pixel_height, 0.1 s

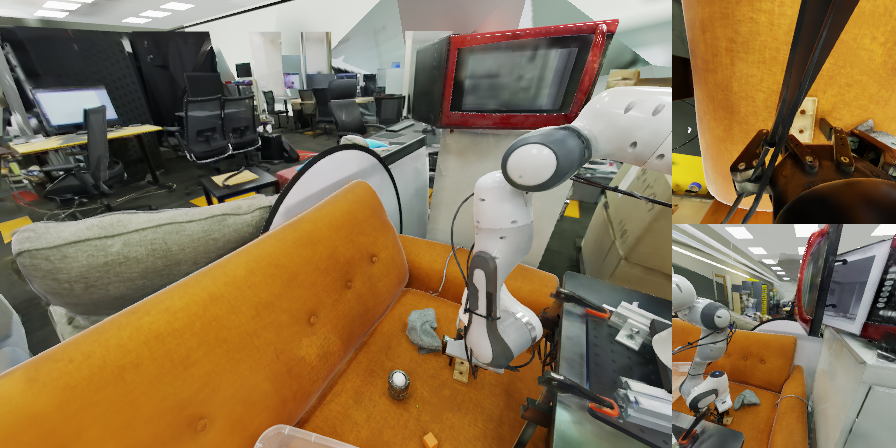R 361 813 512, 1 100 -1, -89 1 46, 61. Camera 884, -2 49 87, 100 4 0

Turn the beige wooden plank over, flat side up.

R464358103478500511501
